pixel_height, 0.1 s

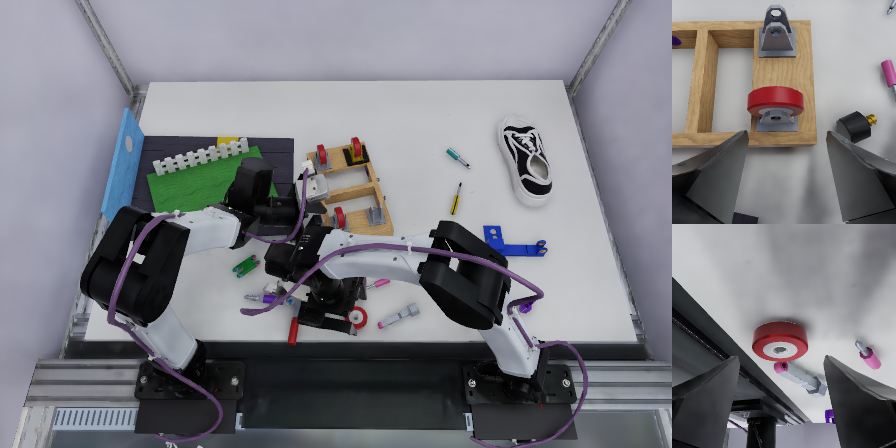R 17 923 309, 13 99 -3, 27 0 96, 71. L -38 879 488, 89 40 19, 22 -2 -97, 66. Camera 955, -2 88 48, 100 2 0

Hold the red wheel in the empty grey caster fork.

R354316012499500499501 L332216082504498497499
